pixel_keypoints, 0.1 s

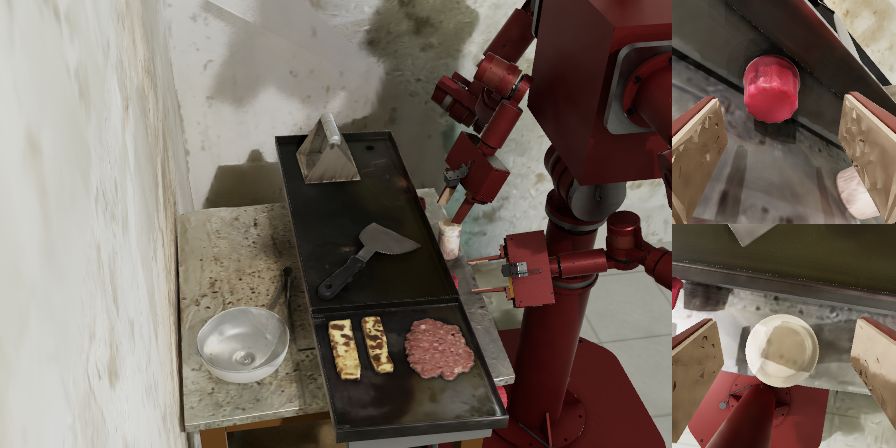R 236 -32 1707, -42 79 45, -33 -59 74, 59. L 276 103 1645, -97 14 20, -11 -98 17, 50. Camera 1143, 0 -79 -61

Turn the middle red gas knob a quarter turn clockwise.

R643405500622493501607461499 L696569501632557501637605502
